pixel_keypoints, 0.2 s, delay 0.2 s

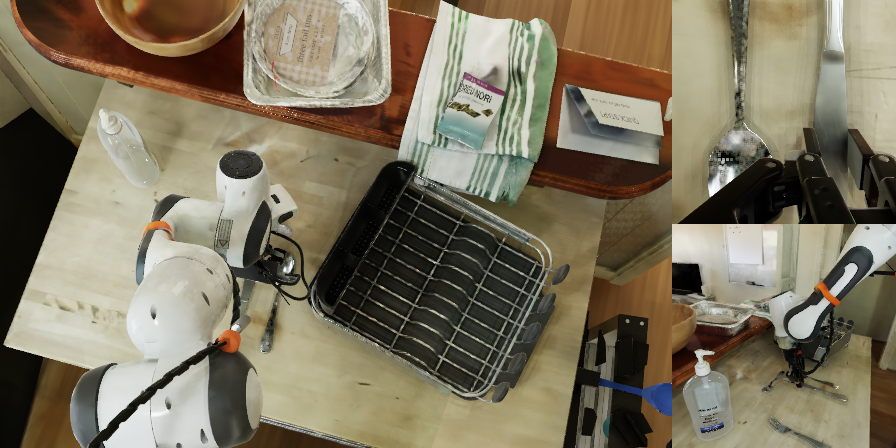R -162 90 1535, -4 54 84, -97 -21 9, 20. Camera 1518, 0 -28 -96

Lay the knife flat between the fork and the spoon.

R411520502427573503398563503
